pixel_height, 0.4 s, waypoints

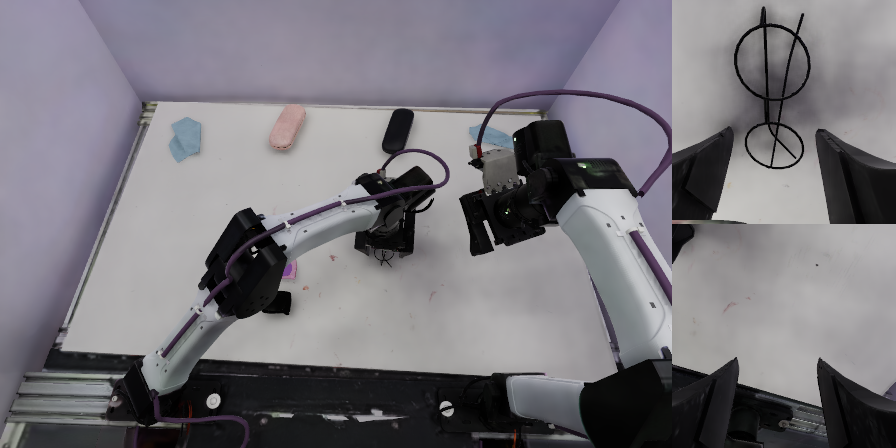R 281 605 306, -11 95 31, 94 0 33, 64. L 111 757 363, 16 95 27, 98 -12 -14, 69. Camera 778, 0 87 49, 100 0 0

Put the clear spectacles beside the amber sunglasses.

R490241173500500500499 L385249020500500500460
